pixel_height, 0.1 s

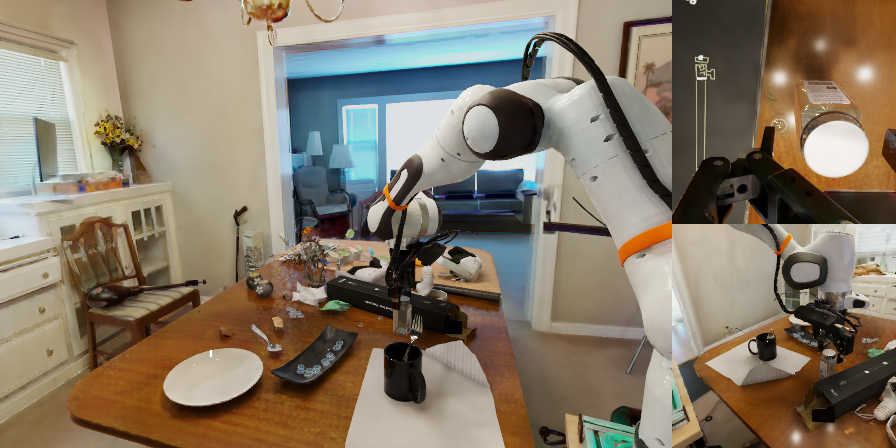R 180 445 1001, 0 100 0, -52 0 -85, 78. Camera 535, 0 20 98, 100 2 0

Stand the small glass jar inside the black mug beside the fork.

R403306084500500500499
